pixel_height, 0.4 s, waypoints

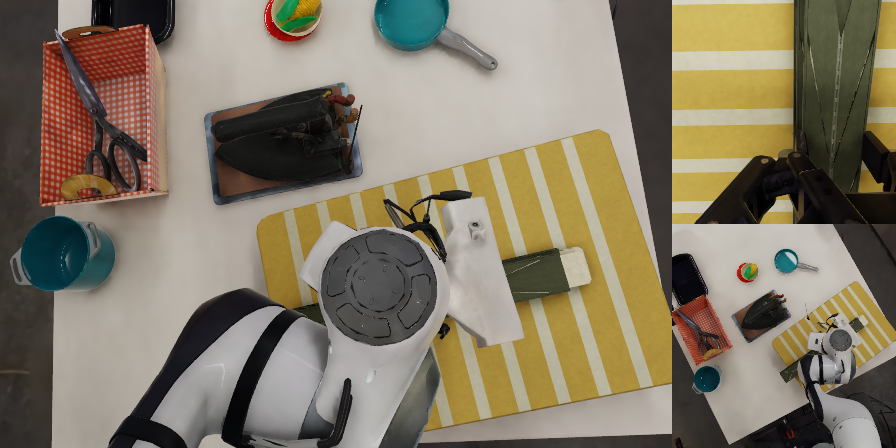R -33 660 9, 0 100 -2, 22 -2 -98, 46. Camera 784, -17 97 17, 98 18 0

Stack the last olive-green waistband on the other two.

R406302121502500500460
